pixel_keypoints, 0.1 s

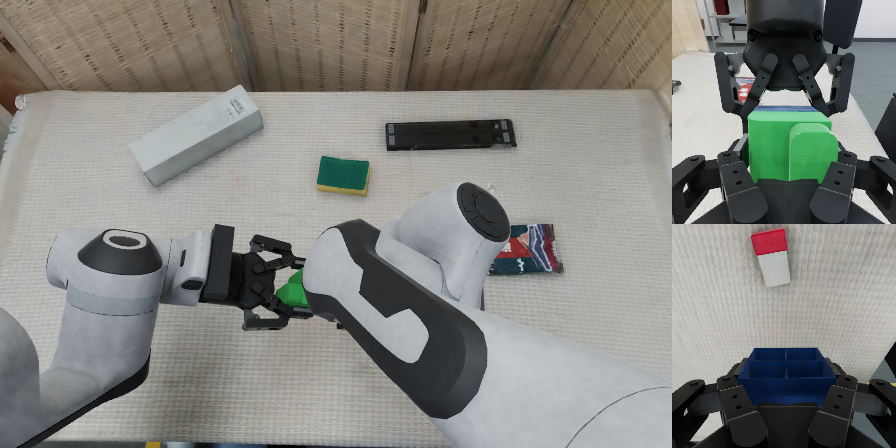R -4 106 727, -46 36 81, 2 92 -40, 60. L -43 96 703, 92 17 36, -1 91 -41, 59. Camera 857, -2 -39 -92

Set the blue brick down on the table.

R556570513515584502516622524 L355575466439611487440572464
